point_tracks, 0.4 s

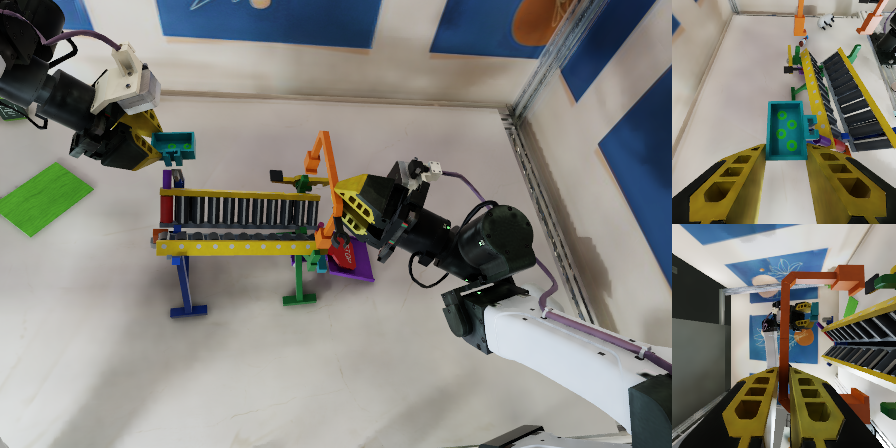R 6 -38 537, -89 -45 -3, -30 53 79, 9. L -248 -108 602, 62 33 71, 15 84 -52, 36. Camera 699, 12 -53 -84
0: (428.0, 237.0, 0.541)
1: (344.6, 186.0, 0.526)
2: (337.3, 199.9, 0.549)
10: (60.9, 98.3, 0.516)
11: (153.1, 160.5, 0.587)
12: (155.7, 130.0, 0.616)

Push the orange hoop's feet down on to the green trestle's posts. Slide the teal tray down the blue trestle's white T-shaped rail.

0: (427.1, 236.7, 0.543)
1: (342.6, 188.2, 0.531)
2: (337.6, 197.9, 0.547)
10: (65.2, 105.1, 0.526)
11: (155.5, 162.2, 0.600)
12: (157.4, 138.1, 0.623)
